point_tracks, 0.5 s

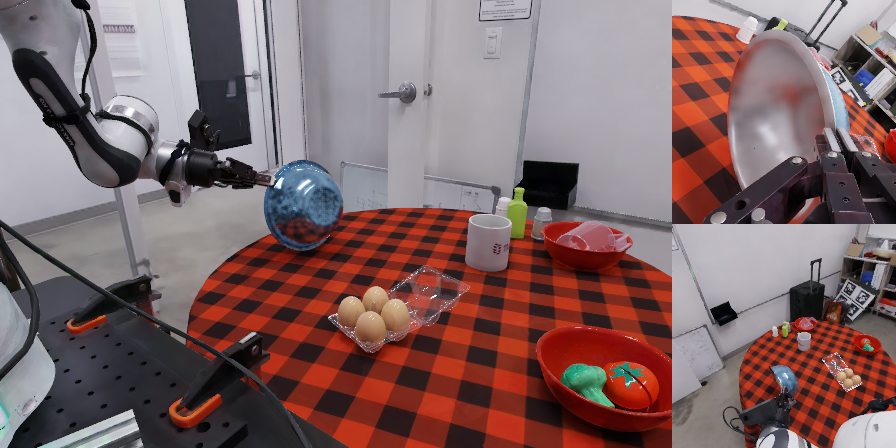R -140 -89 909, 98 18 6, 10 -23 -97, 5. Camera 416, -3 -93 -36
0: (211.4, 170.7, 0.902)
1: (269.2, 183.4, 0.921)
2: (268.7, 179.5, 0.897)

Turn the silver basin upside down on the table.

0: (220.3, 178.9, 0.899)
1: (278.3, 190.3, 0.911)
2: (279.0, 181.4, 0.902)
